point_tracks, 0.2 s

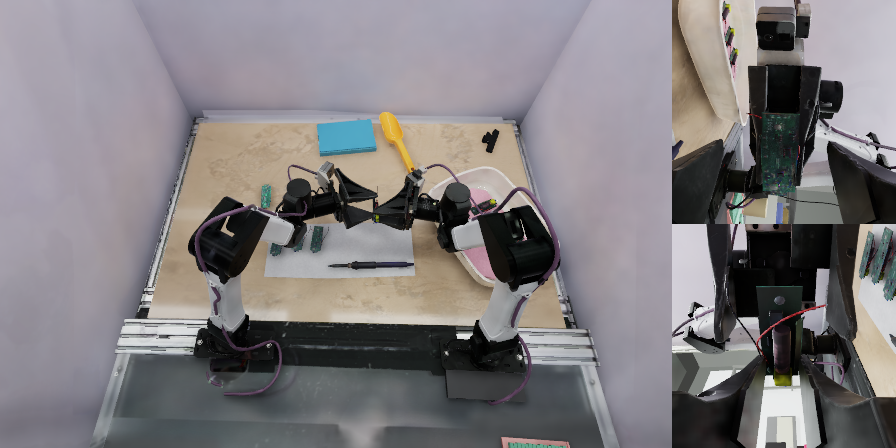R 106 -27 926, -98 -17 14, 3 52 86, 28. L 86 -51 945, 95 -26 19, 2 -55 -84, 85. Camera 977, -2 -48 -88
0: (426.5, 221.3, 0.910)
1: (378.9, 207.8, 0.906)
2: (377.6, 218.2, 0.947)
10: (324.8, 216.1, 0.923)
11: (371.5, 191.5, 0.901)
12: (367.7, 215.8, 0.989)

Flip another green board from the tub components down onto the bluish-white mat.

0: (427.1, 220.7, 0.905)
1: (379.0, 209.2, 0.907)
2: (378.0, 215.6, 0.933)
10: (326.6, 215.8, 0.919)
11: (373.4, 191.1, 0.891)
12: (370.2, 214.2, 0.983)
